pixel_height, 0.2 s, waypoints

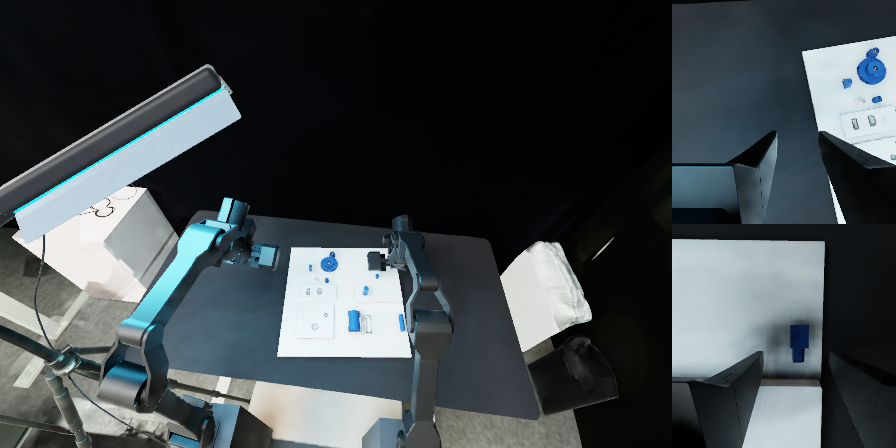R 206 836 537, 0 96 29, 100 0 2, 50. L -223 649 448, 9 89 46, 98 -1 -18, 32. Camera 861, 1 75 66, 100 -1 0

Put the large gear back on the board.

R393265041500500500499 L252257212500500500499
